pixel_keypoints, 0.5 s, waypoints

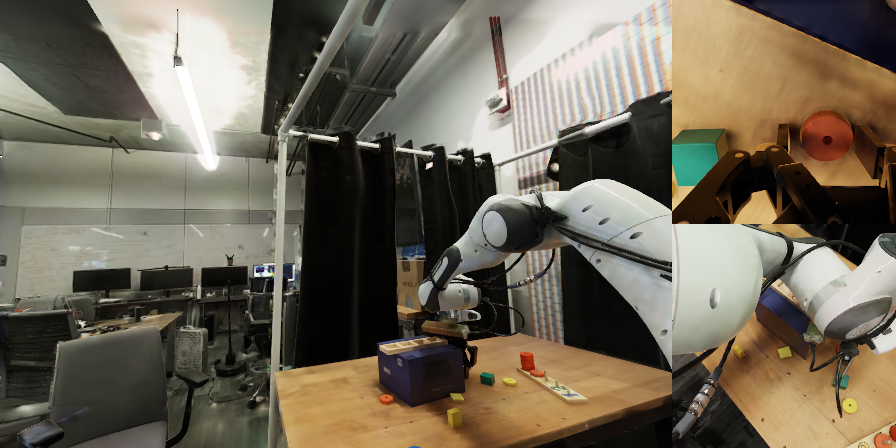R 401 492 896, 5 99 -15, -68 15 72, 48. Camera 395, -4 -99 14

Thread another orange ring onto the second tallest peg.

R616665502622723523617721485
